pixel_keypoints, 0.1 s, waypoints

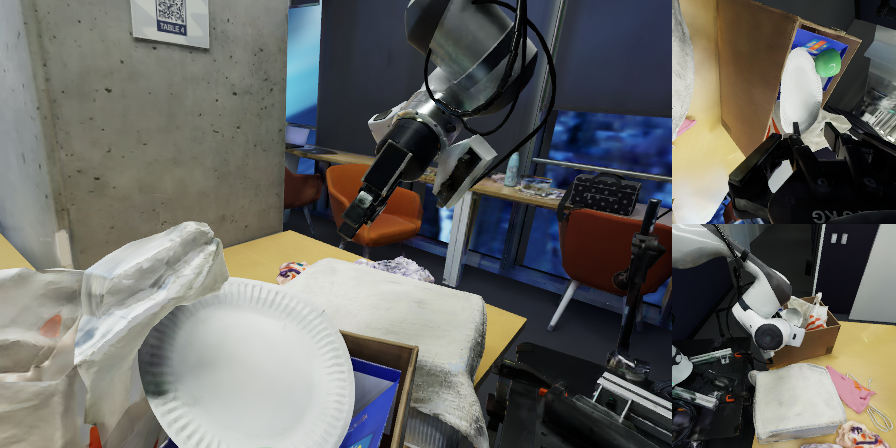R 19 -1 493, -57 72 -41, 12 -42 -90, 38. Camera 532, 6 -95 -31

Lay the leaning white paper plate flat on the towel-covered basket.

R547407534495506525501479537
